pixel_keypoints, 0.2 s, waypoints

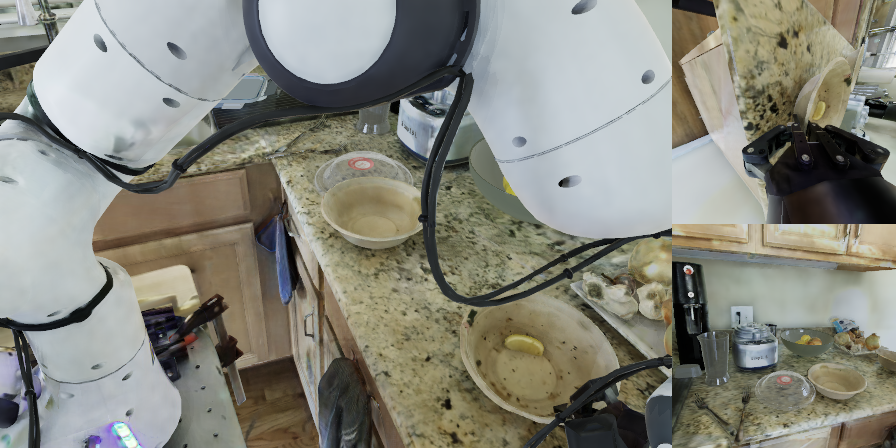R 288 240 642, -19 8 98, -16 -99 5, 12. Camera 611, 0 -80 -60

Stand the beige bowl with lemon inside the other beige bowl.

R803836494732803496728770495
